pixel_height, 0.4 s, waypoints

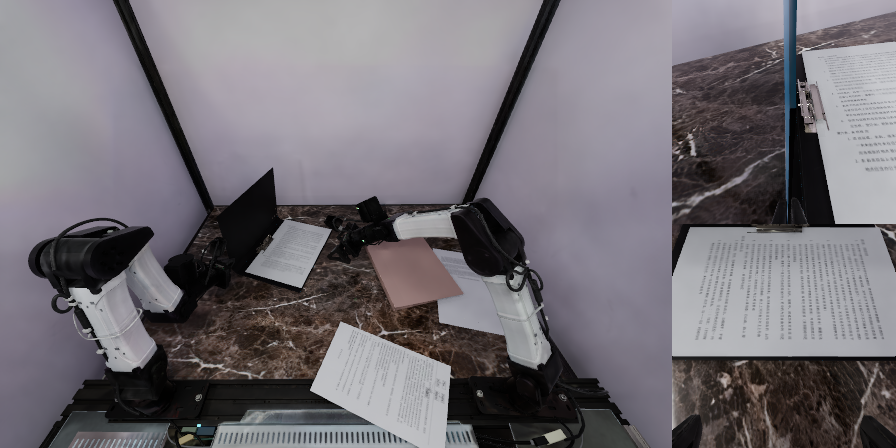R -5 602 583, -74 63 24, 32 1 95, 92. L -347 616 533, 27 34 90, 94 10 -32, 1. Camera 675, 0 65 76, 100 1 0

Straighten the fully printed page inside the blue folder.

R336247073500500500501 L229259066505499500499
